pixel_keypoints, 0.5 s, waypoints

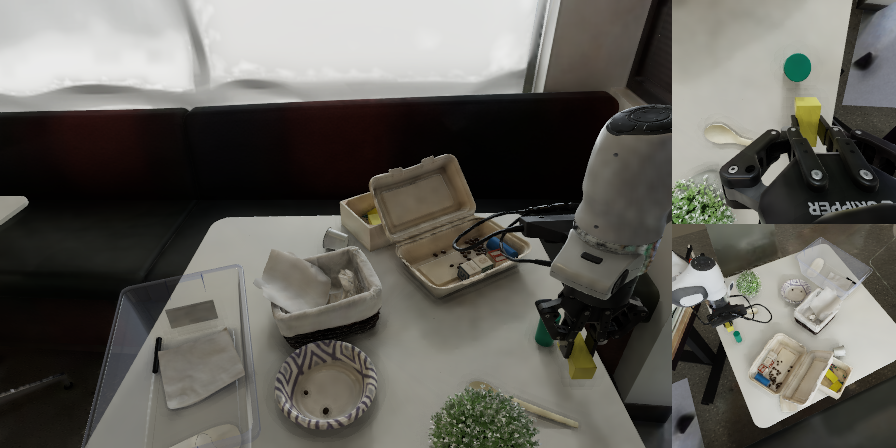R 347 178 624, 10 82 56, 99 -4 -11, 28. Camera 581, -8 -83 -56

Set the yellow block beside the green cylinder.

R740609542715697534729697540
